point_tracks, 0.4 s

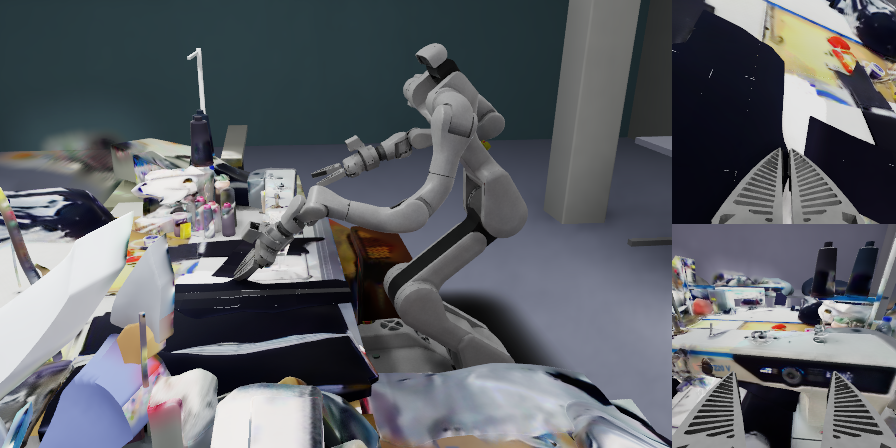R -70 -161 2220, -92 39 -3, -18 -34 92, 119. L -311 163 1931, -64 61 46, -6 -65 76, 8. Base. Camera 847, 0 -94 -34
0: (347.0, 167.2, 2.225)
1: (319.8, 185.2, 2.156)
2: (314.1, 175.0, 2.284)
10: (260.6, 253.2, 1.876)
11: (238.7, 272.2, 1.942)
12: (238.2, 278.5, 1.920)
base: (0.000, 0.000, 0.000)

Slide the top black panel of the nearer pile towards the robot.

0: (346.9, 167.3, 2.225)
1: (319.7, 185.3, 2.156)
2: (314.1, 175.1, 2.285)
10: (260.2, 252.2, 1.883)
11: (238.8, 268.6, 1.957)
12: (238.1, 278.2, 1.927)
